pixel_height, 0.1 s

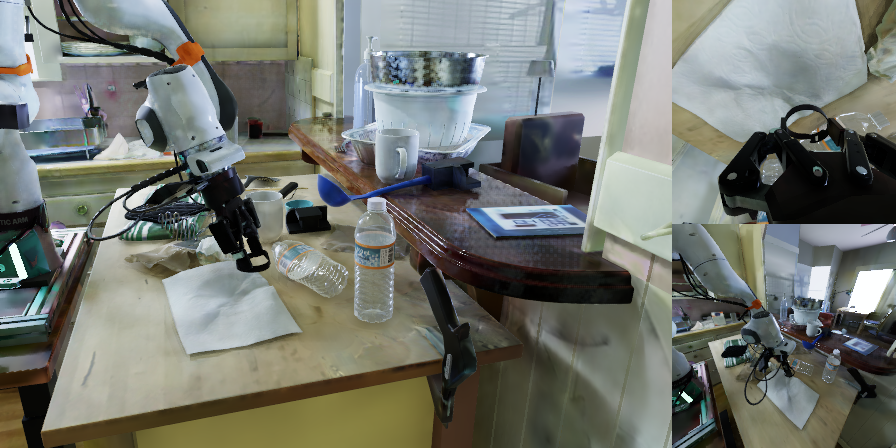R -149 380 865, 35 93 -8, 19 1 98, 60. Camera 440, 0 34 94, 100 0 0

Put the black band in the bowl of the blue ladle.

R250257062502500500460
